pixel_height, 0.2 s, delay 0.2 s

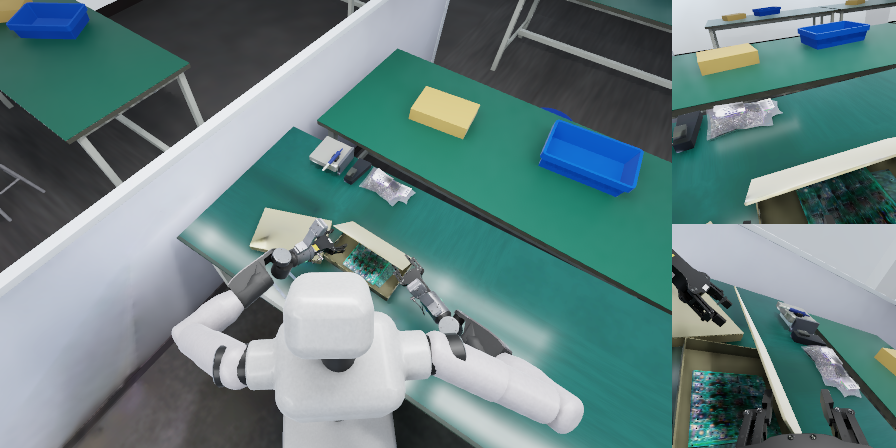R 225 1090 519, -47 11 88, 78 -42 47, 46. L 8 1128 635, 69 43 58, 62 7 -78, 70. Camera 1256, 0 85 53, 100 0 0

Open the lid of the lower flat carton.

R407257175495500505499 L337239127500500500501
